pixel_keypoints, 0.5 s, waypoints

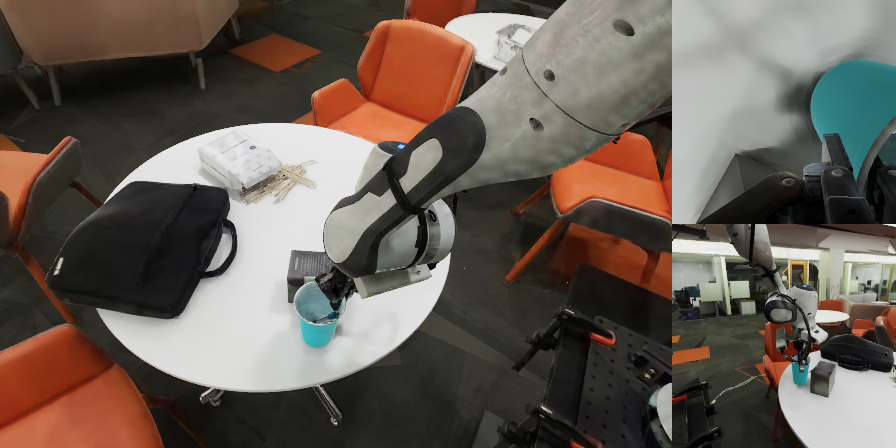R 4 151 761, -25 75 61, -84 14 -52, 9. Camera 739, 7 -70 -71

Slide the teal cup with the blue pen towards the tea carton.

R521553497510614499495621495
